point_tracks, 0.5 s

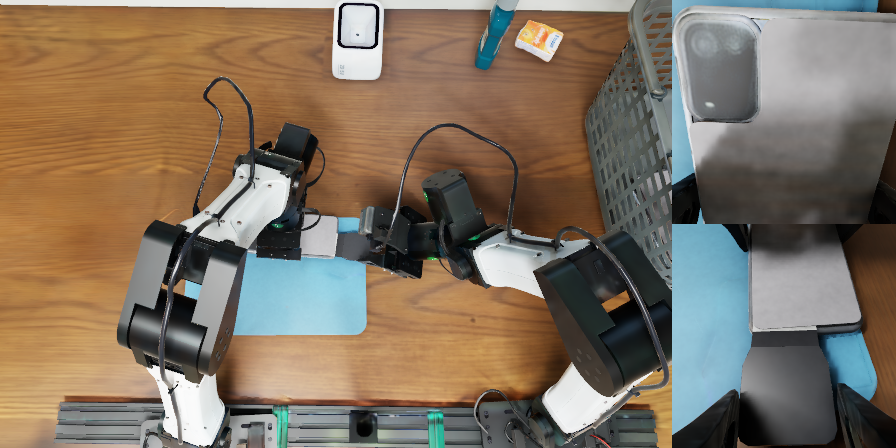R 51 37 924, -78 9 62, 13 -95 29, 46. L -85 14 944, -2 31 95, 7 -95 31, 75. Camera 919, 0 -31 -95
0: (431.8, 241.6, 0.849)
1: (364.8, 266.1, 0.914)
2: (369.4, 227.3, 0.933)
10: (279.9, 208.1, 0.831)
11: (287.9, 205.7, 0.959)
12: (282.3, 260.0, 0.929)

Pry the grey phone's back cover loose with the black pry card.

0: (468.8, 237.2, 0.852)
1: (397.8, 254.2, 0.917)
2: (402.9, 223.5, 0.933)
10: (279.8, 208.4, 0.832)
11: (289.1, 210.5, 0.959)
12: (283.4, 256.9, 0.933)
